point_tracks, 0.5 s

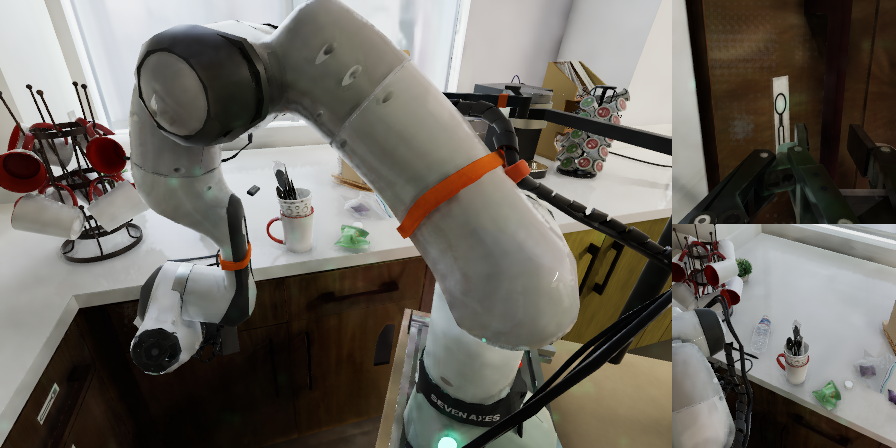R -336 241 848, -19 15 97, 15 98 -12, 36. Camera 802, 0 -88 -48
0: (189.0, 329.1, 0.732)
1: (198.6, 310.3, 0.851)
2: (200.9, 333.2, 0.845)

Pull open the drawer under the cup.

0: (188.5, 329.1, 0.734)
1: (198.3, 311.8, 0.854)
2: (200.4, 334.9, 0.845)
